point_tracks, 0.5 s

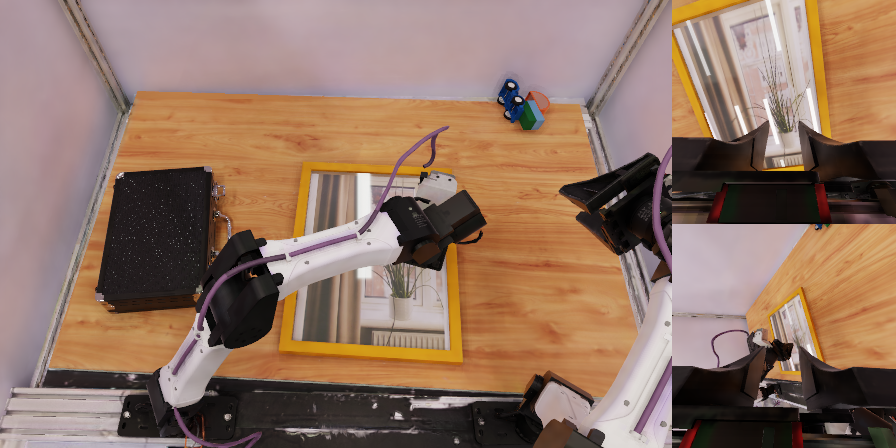R 349 -32 741, -19 -46 87, 61 64 47, 54. L 140 46 946, 12 -11 99, 96 26 -9, 47. Camera 950, -2 -52 -86
0: (638.9, 243.1, 0.637)
1: (569.9, 184.4, 0.723)
2: (589.9, 218.5, 0.759)
10: (415.0, 260.5, 0.827)
11: (430.9, 253.9, 0.943)
12: (395.0, 244.1, 0.949)

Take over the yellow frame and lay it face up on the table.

0: (639.0, 242.9, 0.637)
1: (570.0, 184.0, 0.723)
2: (590.2, 218.3, 0.759)
10: (397.2, 247.7, 0.784)
11: (428.0, 244.9, 0.891)
12: (388.0, 230.1, 0.907)
